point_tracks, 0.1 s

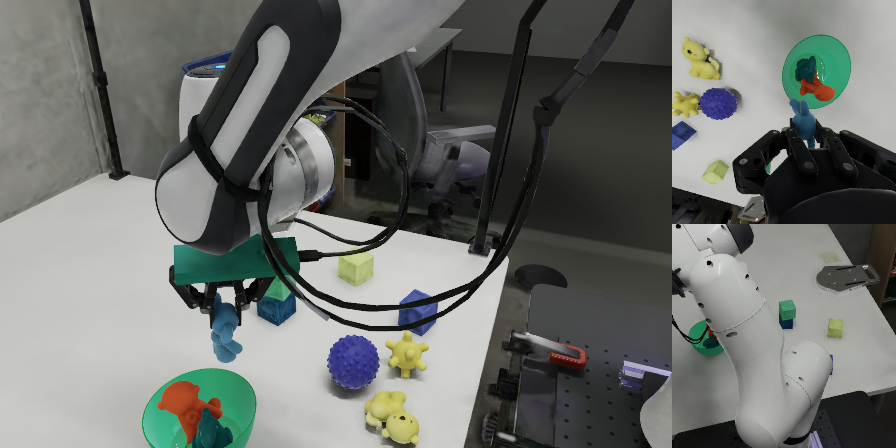R -152 127 709, -10 83 55, -96 6 -26, 31. Camera 644, 0 -87 -49
0: (223.5, 246.6, 0.643)
1: (244.1, 315.0, 0.716)
2: (206.3, 318.8, 0.703)

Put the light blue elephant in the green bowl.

0: (210.7, 261.5, 0.613)
1: (217.5, 329.7, 0.686)
2: (201.6, 330.2, 0.681)
